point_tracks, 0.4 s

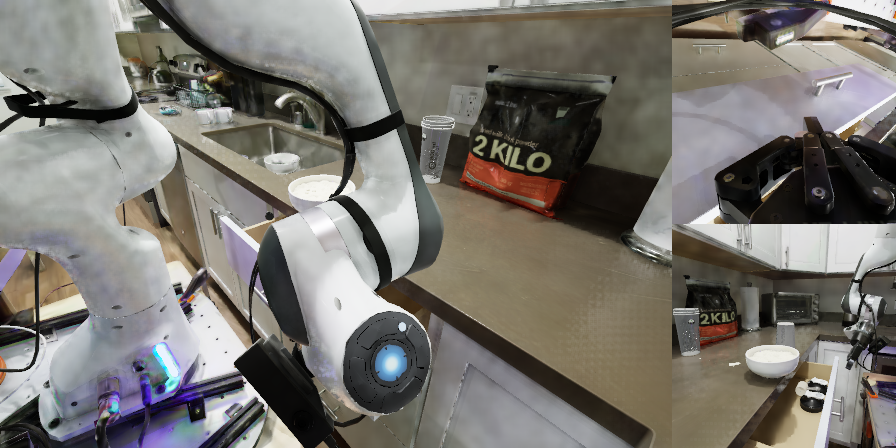R -45 176 549, -24 24 94, -66 -75 2, 1. Camera 380, 1 -87 -49
0: (323.9, 334.0, 0.436)
1: (313.3, 332.9, 0.549)
2: (305.2, 323.5, 0.549)

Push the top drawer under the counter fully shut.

0: (344.2, 351.3, 0.462)
1: (332.0, 342.4, 0.577)
2: (324.2, 334.3, 0.577)
